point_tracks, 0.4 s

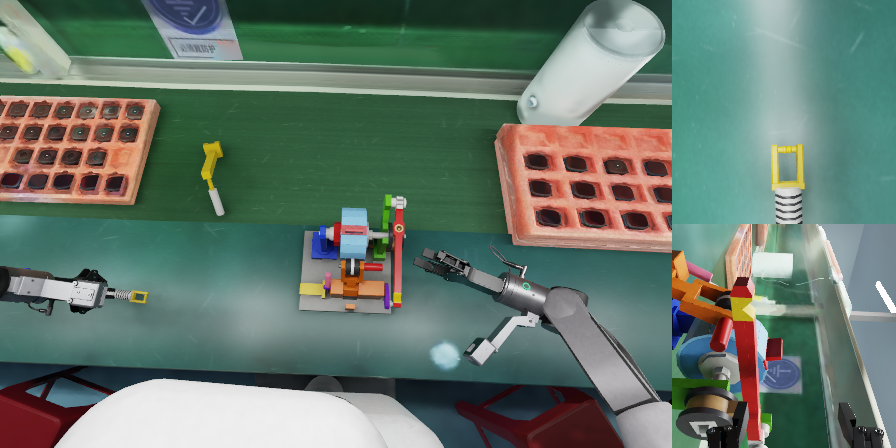R 165 64 653, -92 -37 13, -1 -31 -95, 69. L -501 152 780, 26 26 93, -12 97 -23, 7. Camera 841, 0 -33 -94
0: (488.6, 284.5, 0.637)
1: (420.0, 263.7, 0.695)
2: (431.2, 253.3, 0.610)
10: (54.4, 288.3, 0.668)
11: (107.1, 299.2, 0.777)
12: (110.4, 286.9, 0.783)

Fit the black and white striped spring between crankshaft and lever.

0: (488.6, 284.4, 0.637)
1: (419.9, 263.7, 0.695)
2: (431.3, 253.1, 0.609)
10: (120.9, 259.2, 0.670)
11: (178.8, 244.8, 0.768)
12: (176.6, 235.9, 0.764)
